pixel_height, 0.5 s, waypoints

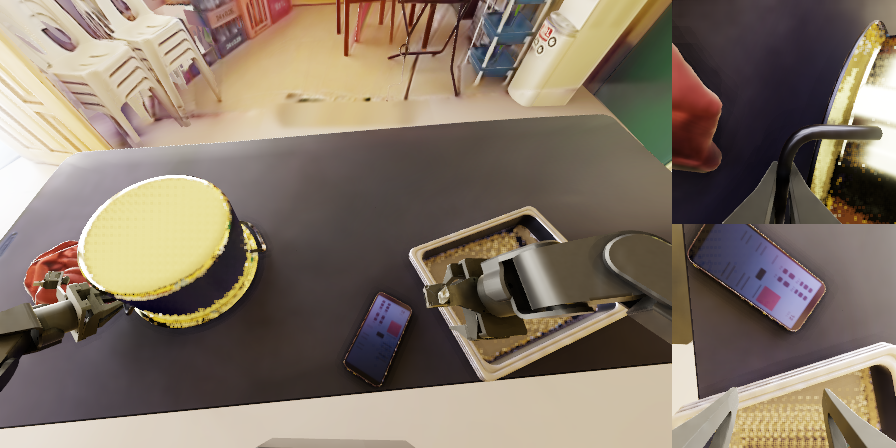R 177 435 120, -28 95 9, -7 -12 99, 59. L -461 543 177, 48 65 59, 52 -75 41, 7. Camera 564, -2 84 55, 100 3 0

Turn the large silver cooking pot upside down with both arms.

R503307141499481481501 L125295023500498501493
